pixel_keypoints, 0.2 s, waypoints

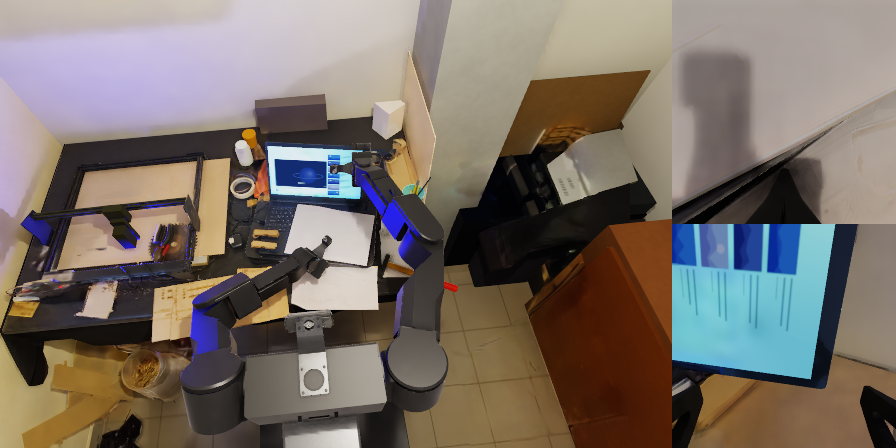R 83 -222 1423, -3 -40 92, -5 -91 -40, 99. L -58 152 1451, 26 23 94, 78 52 -35, 0. Camera 1335, -3 -52 -85

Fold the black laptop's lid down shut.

R528418511525430511524376509 L473556500
